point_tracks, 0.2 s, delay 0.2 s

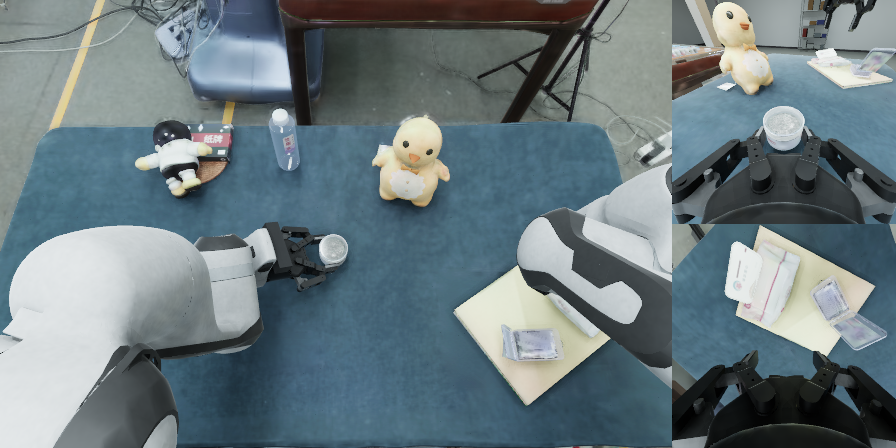R 373 66 731, -1 31 95, -54 80 -27, 85. L -20 62 858, 82 -8 57, 34 86 -37, 54. Camera 851, 0 -39 -92
0: (582.0, 243.0, 0.617)
1: (554.3, 237.3, 0.745)
2: (531.1, 285.3, 0.717)
10: (275.4, 261.1, 0.790)
11: (332.7, 269.3, 0.844)
12: (320.9, 238.0, 0.871)

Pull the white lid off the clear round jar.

0: (545.7, 262.8, 0.602)
1: (508.4, 252.4, 0.732)
2: (497.1, 307.2, 0.695)
10: (260.1, 290.5, 0.762)
11: (318.1, 290.6, 0.819)
12: (313.6, 274.9, 0.832)
